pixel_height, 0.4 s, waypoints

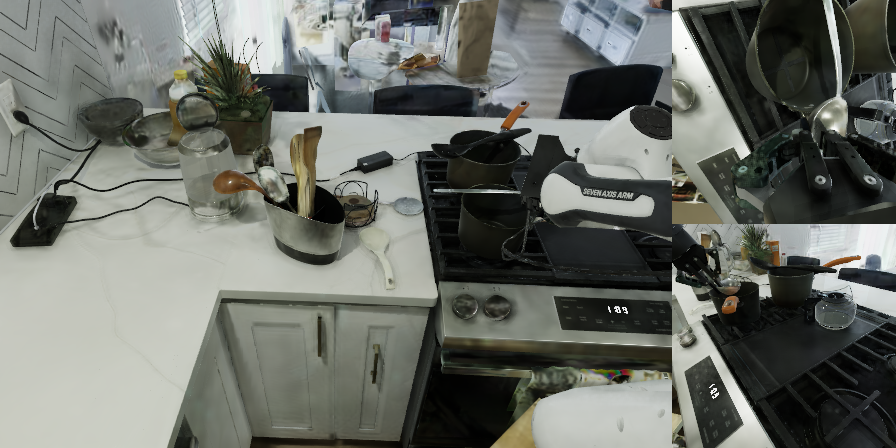R 458 584 737, 0 87 49, 39 -46 80, 8. Camera 762, 0 64 77, 100 0 0

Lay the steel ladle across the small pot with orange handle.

R544215168500500502492
